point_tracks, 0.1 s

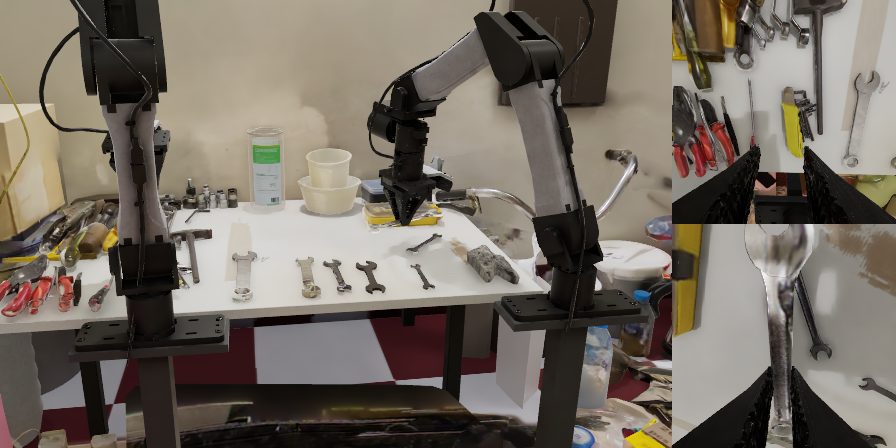R 132 -11 1280, -5 91 42, 53 38 -76, 16. L -328 -64 1108, -2 87 50, 99 -4 12, 39. Camera 456, 0 -95 -32
0: (408.5, 160.6, 1.230)
1: (397.3, 214.8, 1.294)
2: (408.6, 221.7, 1.267)
10: (134.1, 119.9, 1.049)
11: (161.3, 185.9, 1.112)
12: (125.4, 187.2, 1.105)

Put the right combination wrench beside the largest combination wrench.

0: (391.1, 162.2, 1.204)
1: (381.3, 219.1, 1.261)
2: (389.6, 223.0, 1.247)
10: (134.1, 119.7, 1.049)
11: (161.5, 185.8, 1.112)
12: (125.2, 187.0, 1.105)
